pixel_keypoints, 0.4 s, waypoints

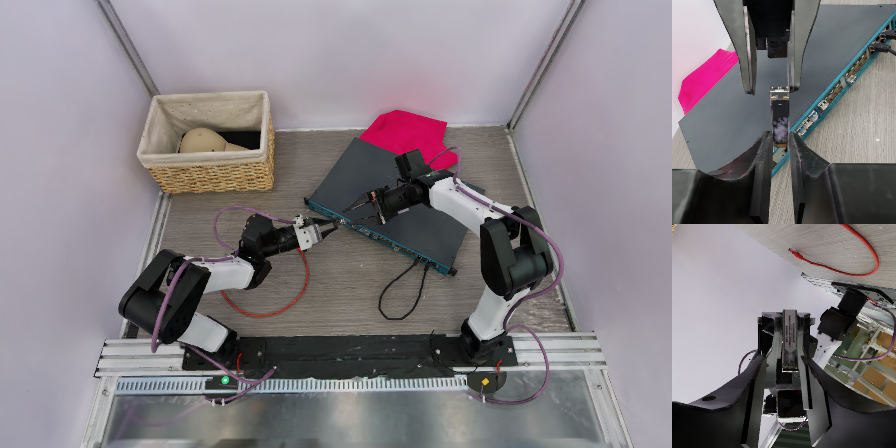R 40 -21 913, -82 31 49, 35 94 -1, 26. L -7 3 920, 94 -29 17, 30 95 -3, 12. Camera 951, -3 -50 -87

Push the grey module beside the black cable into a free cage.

R559463500512473500520503500 L451522500498506501496495501
